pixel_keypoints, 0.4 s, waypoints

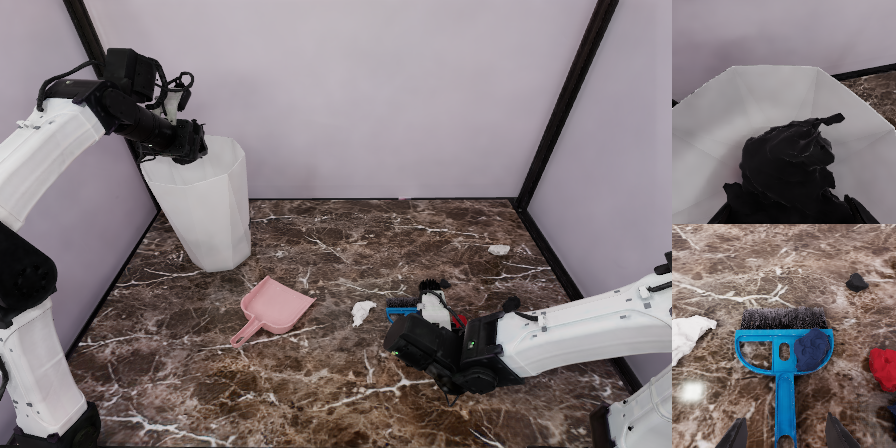R 168 209 683, 0 -2 100, 100 -1 0, 45. L -305 -157 729, 16 7 99, 98 11 -16, 58. Camera 676, -1 -76 -65

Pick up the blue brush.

R603696501571660501601660501 L308350408380383415327374431
